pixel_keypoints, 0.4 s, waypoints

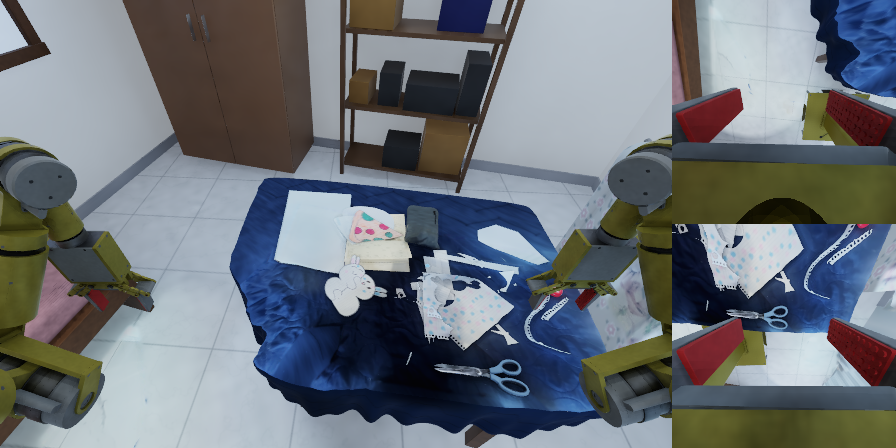R 447 167 652, 2 73 68, 100 0 -4, 83. L -429 170 658, -1 73 69, 100 0 1, 83. Base. Camera 831, -1 -71 -70

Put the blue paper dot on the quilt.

R747566500 L264569500318623500268623500 B520503519
